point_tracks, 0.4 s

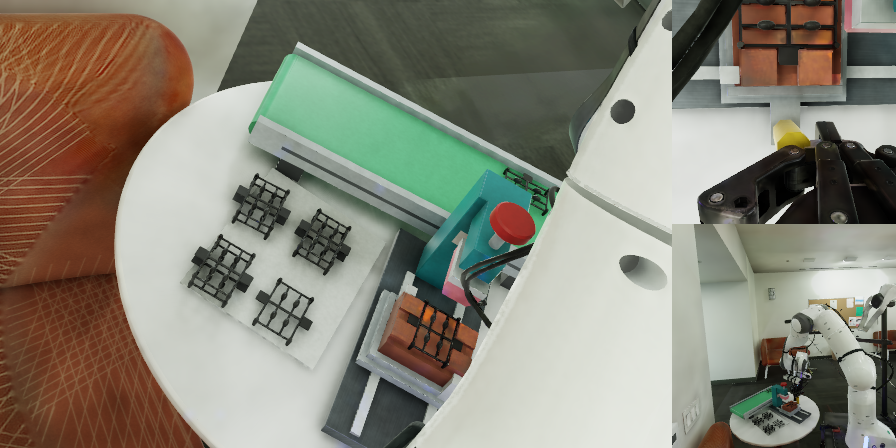R 176 136 923, -55 42 72, 33 -68 65, 0. Camera 702, 40 -60 -69
0: (595.2, 315.0, 0.836)
1: (504.6, 363.3, 0.916)
2: (508.7, 348.0, 0.929)

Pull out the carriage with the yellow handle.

0: (592.4, 362.1, 0.776)
1: (495.6, 407.6, 0.857)
2: (500.2, 390.6, 0.870)
